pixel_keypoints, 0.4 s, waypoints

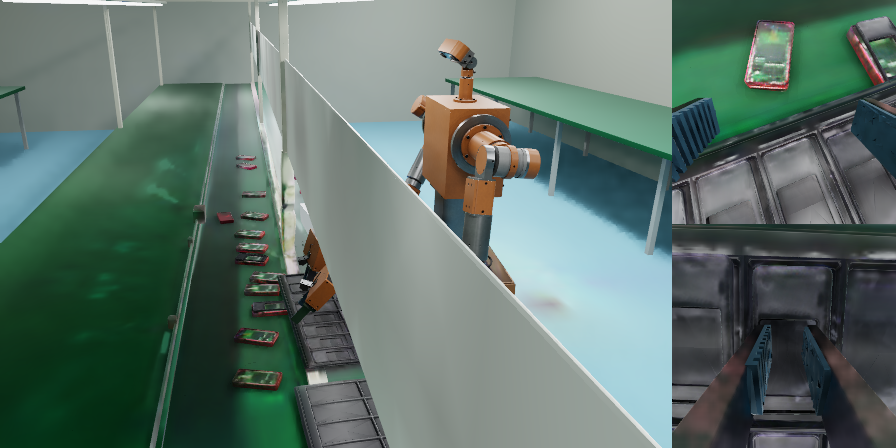R -95 191 1954, -30 92 26, -24 -34 91, 20. L -101 243 1669, -64 69 34, 13 -33 93, 87. Camera 879, 0 -94 -34

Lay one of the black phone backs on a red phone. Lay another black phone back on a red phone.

R482542502473597498469585506 L491586500468614502461643498
